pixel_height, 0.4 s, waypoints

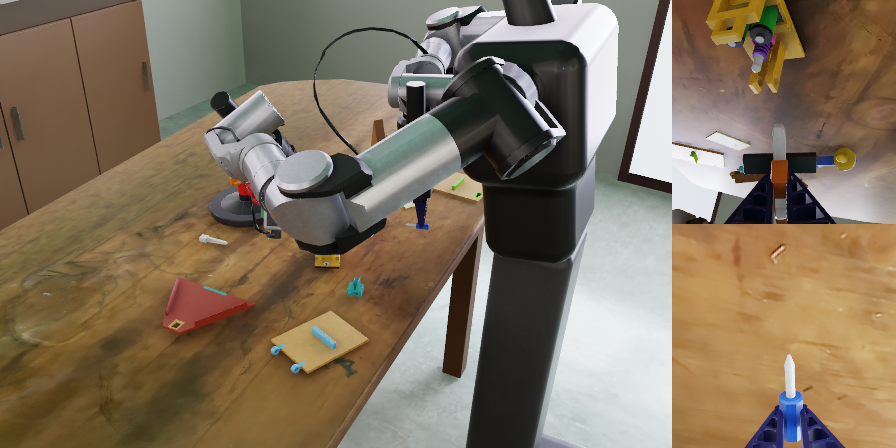R 178 748 1253, 0 100 -3, 24 3 97, 11. L -49 665 1194, 35 80 50, -92 18 36, 9. Camera 788, 0 51 86, 100 0 0

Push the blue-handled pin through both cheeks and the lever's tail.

R398222049470493503489 L320211099479482515491
